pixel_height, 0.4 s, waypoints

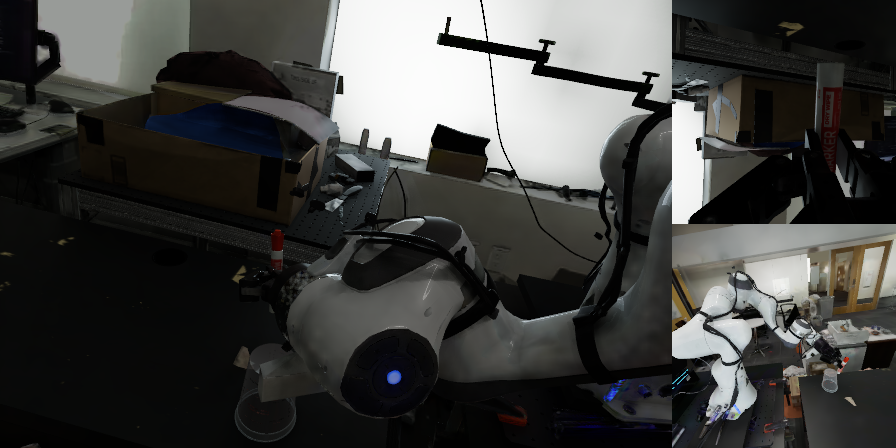R -26 351 534, -30 38 88, -94 2 -33, 17. Camera 566, 7 44 90, 99 -16 0

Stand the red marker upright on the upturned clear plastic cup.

R278301205521503508483
